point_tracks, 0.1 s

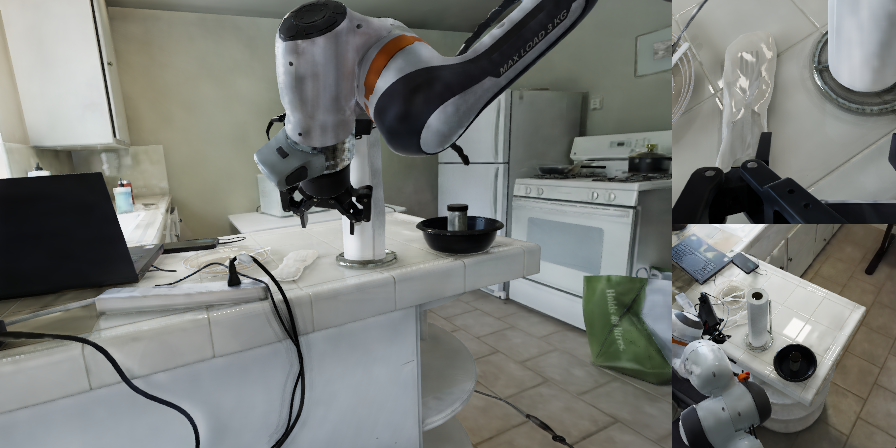R -13 4 629, 4 60 80, 98 13 -14, 79. Camera 539, -7 -98 -19
0: (324.5, 177.9, 0.533)
1: (301.0, 222.9, 0.635)
2: (357.0, 230.2, 0.622)

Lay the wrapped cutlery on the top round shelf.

0: (298.6, 190.0, 0.547)
1: (282.2, 232.4, 0.651)
2: (336.8, 234.0, 0.640)
